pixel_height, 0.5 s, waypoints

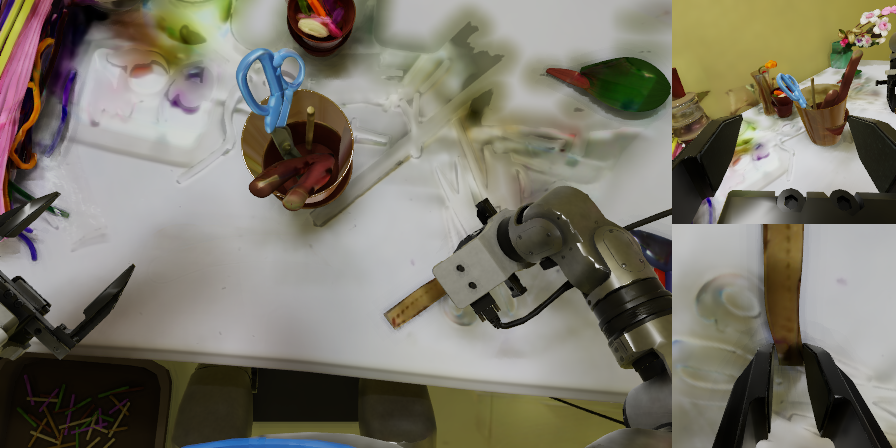R 192 691 47, -26 95 -18, -57 0 82, 20. L -176 503 53, 70 4 71, 70 19 -69, 80. Camera 704, 6 99 13, 100 -6 0

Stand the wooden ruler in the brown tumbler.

R467200128557475504495 L086239201500500500499
